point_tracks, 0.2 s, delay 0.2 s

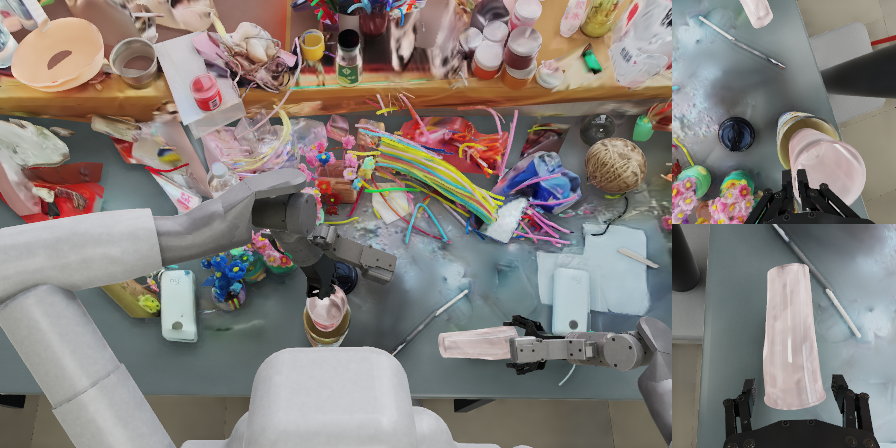R 342 235 1226, -55 12 83, -5 -99 11, 72. L -8 105 1050, 25 49 84, -27 87 -42, 5. Camera 1315, 0 -36 -93
0: (563.1, 347.4, 1.127)
1: (512.9, 368.5, 1.221)
2: (509.3, 320.6, 1.231)
10: (310.8, 255.3, 0.949)
11: (329.5, 294.0, 1.044)
12: (333.5, 280.4, 1.055)

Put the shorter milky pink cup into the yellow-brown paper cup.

0: (563.1, 347.6, 1.127)
1: (512.8, 368.7, 1.221)
2: (509.3, 320.7, 1.231)
10: (310.7, 260.6, 0.973)
11: (329.1, 297.2, 1.069)
12: (332.5, 285.7, 1.078)
